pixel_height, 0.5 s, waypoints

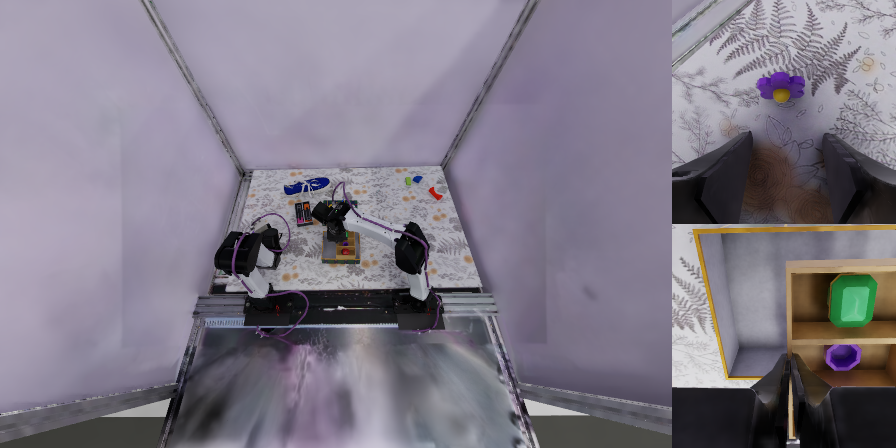R -14 847 412, -1 95 32, 100 2 -2, 3. L -379 939 482, -63 32 71, 76 4 65, 49. Camera 958, -2 86 50, 100 2 0

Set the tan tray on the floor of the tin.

R337241108499500498497 L259234036514497506501
